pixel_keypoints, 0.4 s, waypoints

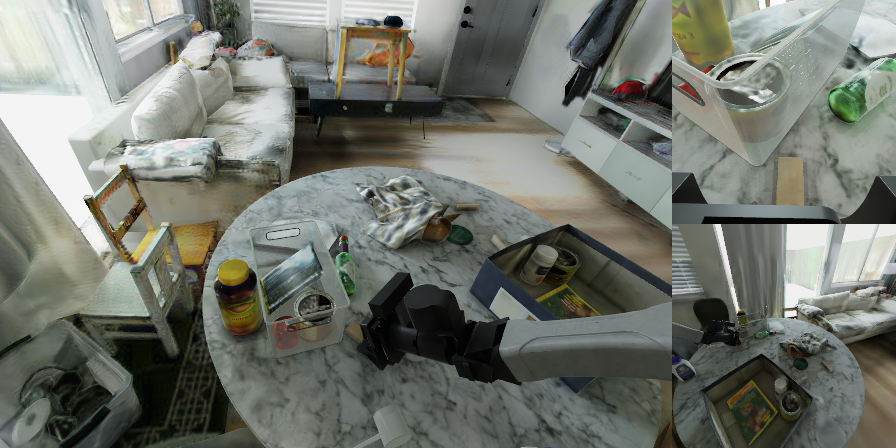R 66 235 648, -68 5 73, 63 -46 62, 45. Camera 604, 6 -78 -63

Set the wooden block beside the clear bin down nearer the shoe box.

R585698501523693501544658506
